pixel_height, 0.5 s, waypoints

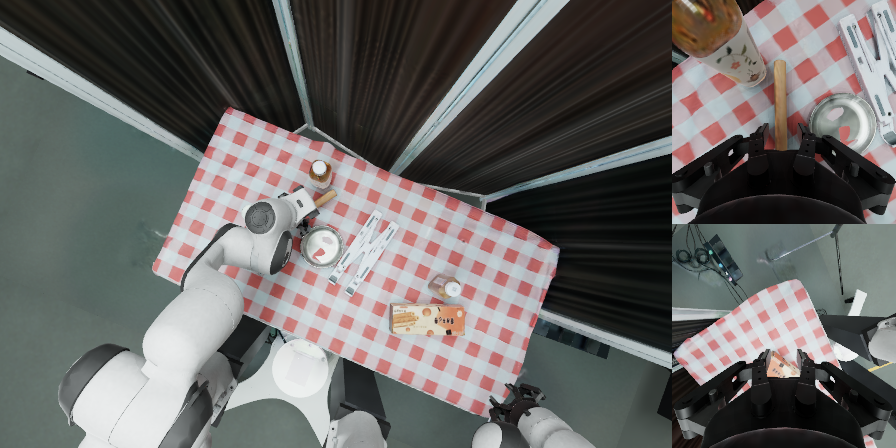R 416 899 -385, 0 100 0, -79 0 -61, 42. L -108 1077 84, 17 98 11, 53 0 -85, 45. Camera 1143, 0 100 5, 100 0 0

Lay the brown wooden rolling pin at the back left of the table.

R503395244500500500499 L302212044500498500501
